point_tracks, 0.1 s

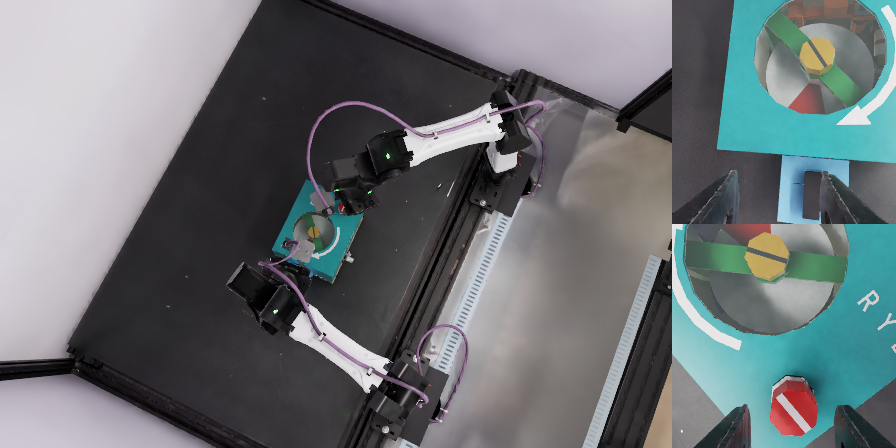R 17 -45 1233, -31 36 88, -46 -86 19, 35. L -100 86 1190, 8 -39 92, 92 38 8, 34. Camera 1369, 0 -22 -98
0: (362.3, 181.3, 1.128)
1: (349.2, 214.6, 1.228)
2: (337.9, 193.9, 1.238)
10: (280.9, 291.1, 1.080)
11: (301.9, 267.9, 1.192)
12: (278.8, 258.5, 1.187)

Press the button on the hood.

0: (362.3, 181.3, 1.128)
1: (349.1, 214.6, 1.228)
2: (337.9, 193.9, 1.238)
10: (278.7, 295.6, 1.074)
11: (297.7, 273.9, 1.189)
12: (274.1, 265.4, 1.184)
